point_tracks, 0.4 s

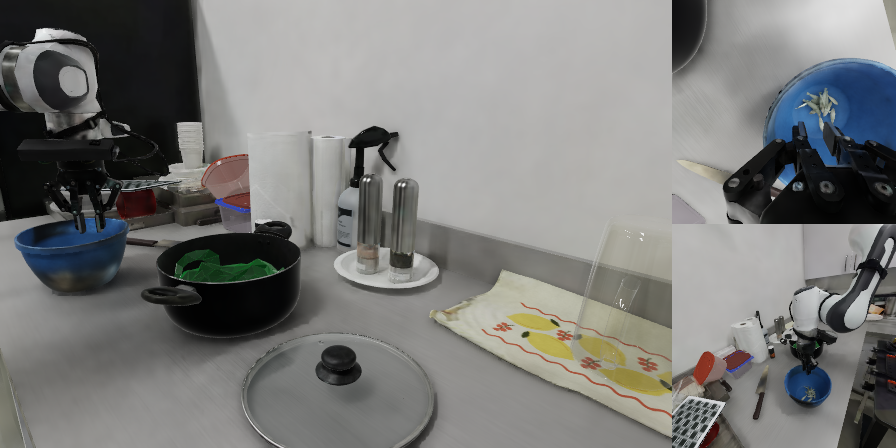R -475 4 804, -3 95 30, -97 5 -25, 26. Camera 368, 2 -96 -29
0: (81.6, 164.6, 0.769)
1: (104.3, 225.6, 0.810)
2: (77.6, 226.9, 0.799)

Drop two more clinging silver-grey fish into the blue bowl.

0: (106.3, 153.7, 0.734)
1: (128.9, 218.3, 0.774)
2: (101.6, 219.4, 0.763)
